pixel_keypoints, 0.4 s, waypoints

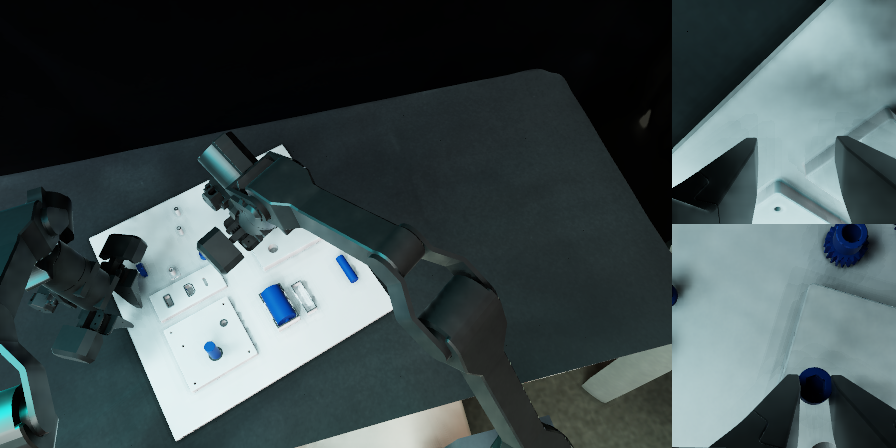R -138 6 841, -29 18 94, 68 -65 34, 9. L -314 138 801, 27 52 81, 24 -85 46, 28. Camera 807, -2 -48 -88

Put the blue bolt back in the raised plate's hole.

R449433534437471534446461529 L245584500305610501290658499
